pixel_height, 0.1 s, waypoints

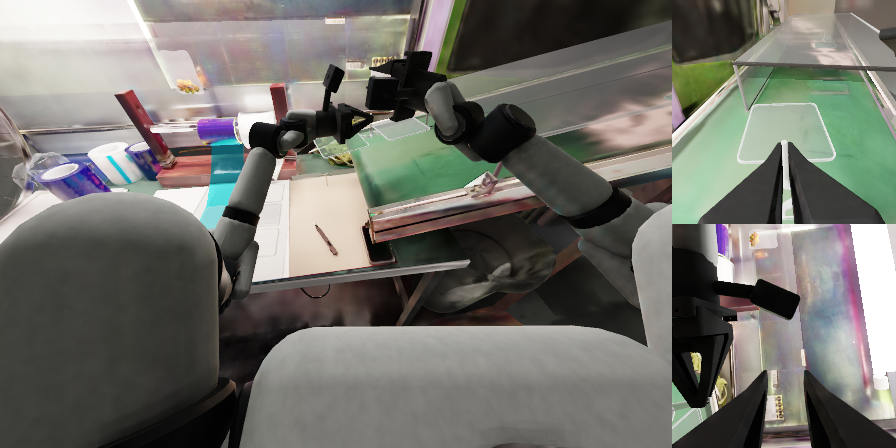R 73 107 495, -67 -1 74, 8 -100 5, 28. L 77 201 544, 95 3 32, 32 -2 -95, 4. Base. Camera 547, -1 72 69, 100 1 0

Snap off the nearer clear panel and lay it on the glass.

R338103401504498491499 L337103380500495506496 B500500500
